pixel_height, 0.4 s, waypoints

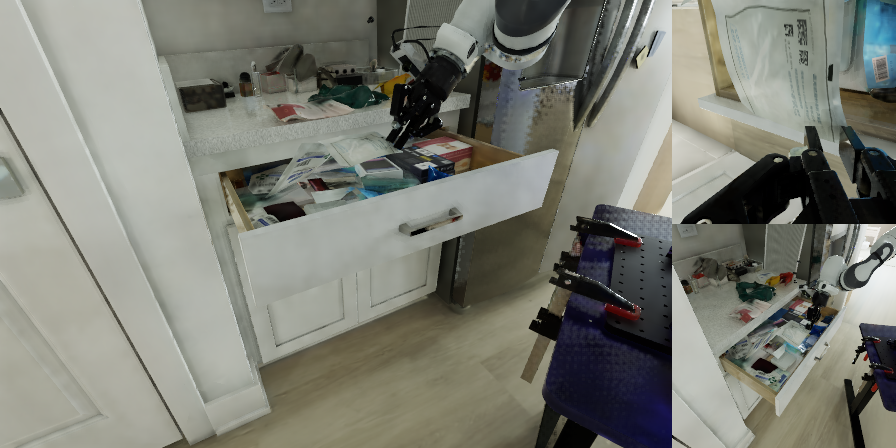R 110 195 648, -60 74 -32, 70 67 25, 20. Camera 194, -3 51 86, 100 6 0

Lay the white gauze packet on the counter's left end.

R402132016499500498480
